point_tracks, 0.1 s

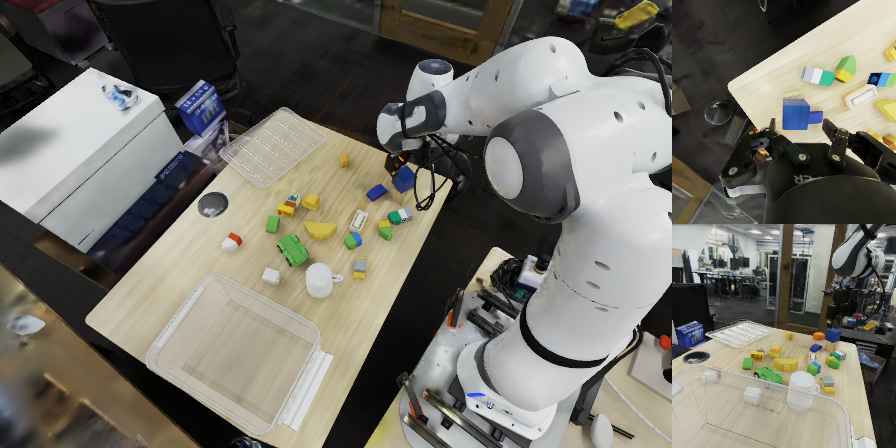R 200 -154 1039, -1 50 87, -85 46 -27, 82. Camera 939, 0 -51 -86
0: (413.3, 141.4, 0.935)
1: (419.3, 163.2, 1.052)
2: (391.0, 178.0, 1.025)

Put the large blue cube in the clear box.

0: (411.4, 148.9, 0.969)
1: (417.8, 169.3, 1.086)
2: (390.1, 184.0, 1.059)
